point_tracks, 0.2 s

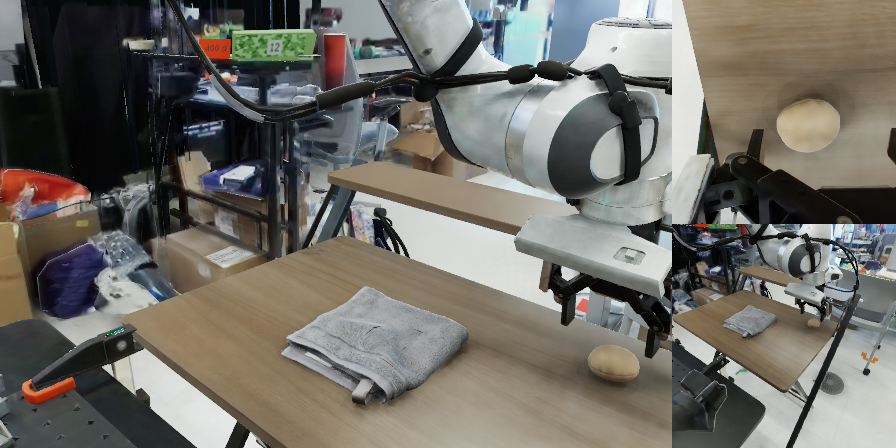R 305 128 655, 14 87 47, -70 -25 67, 89. Camera 400, 0 -94 -35
0: (616.3, 247.1, 0.598)
1: (658.8, 357.4, 0.618)
2: (561.1, 320.2, 0.691)

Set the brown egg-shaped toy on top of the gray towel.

0: (619.9, 263.0, 0.605)
1: (661.9, 371.3, 0.626)
2: (565.0, 333.0, 0.699)
